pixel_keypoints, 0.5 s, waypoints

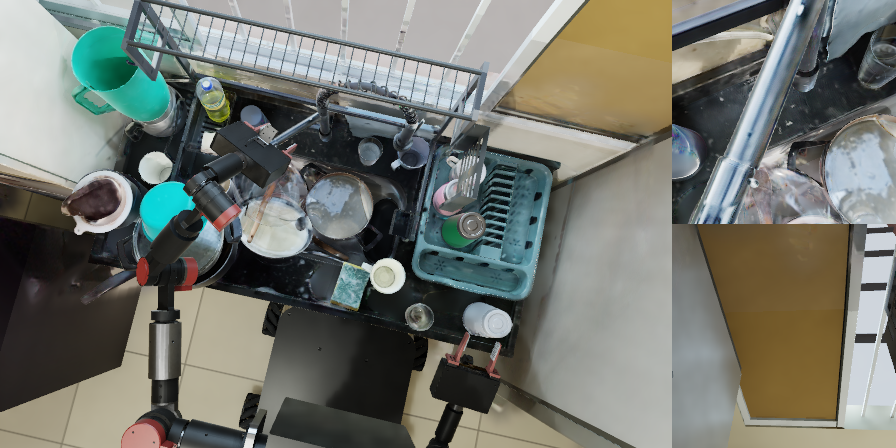R 344 282 1180, 31 -93 -18, -95 -31 -5, 70. L -129 -192 1123, 40 -41 82, 79 61 -8, 70. Camera 1422, 0 -12 -99

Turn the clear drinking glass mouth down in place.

R615736522631665526595670528 L414396504459391504428355504
